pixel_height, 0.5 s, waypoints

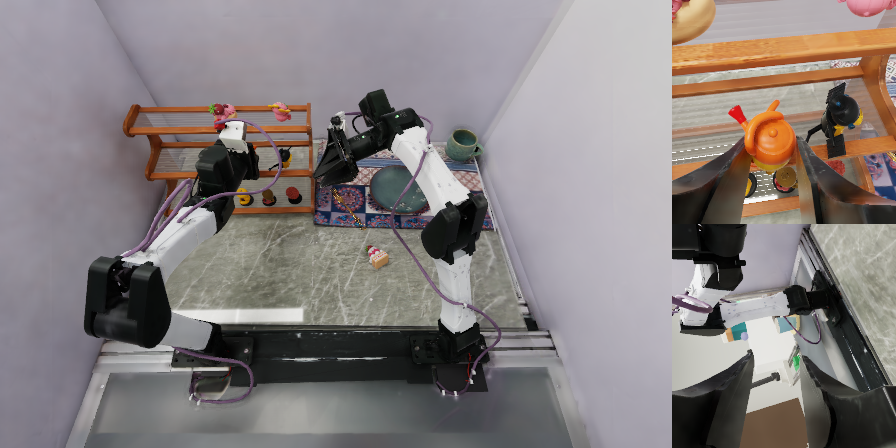R -23 551 465, -92 33 -23, 30 94 14, 41. L -224 605 579, 12 15 98, 99 1 -12, 38. Camera 859, 2 86 52, 100 -2 0

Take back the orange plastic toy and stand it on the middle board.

R322175308500500500499 L248149242501496500462
